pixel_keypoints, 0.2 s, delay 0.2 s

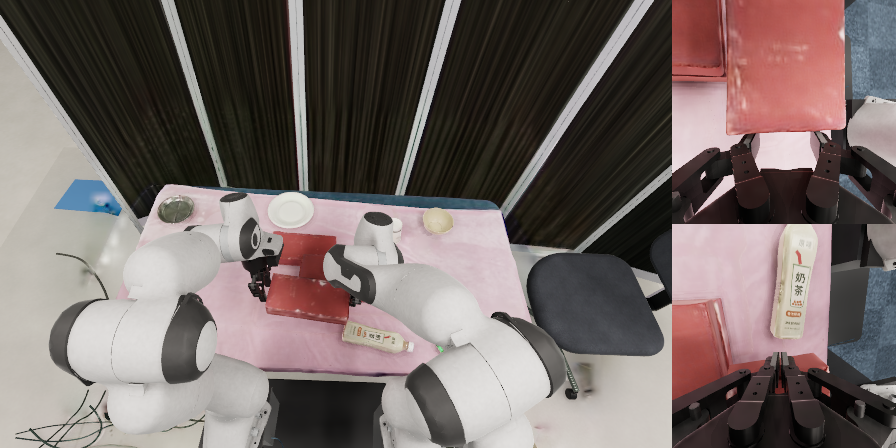R 51 227 1103, -15 74 66, -9 65 -75, 4. L -211 198 1115, 13 81 57, -8 58 -81, 53. Camera 1204, 3 -57 -82

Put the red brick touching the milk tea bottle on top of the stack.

R537555513528588516528602507 L437536511444597507449568513
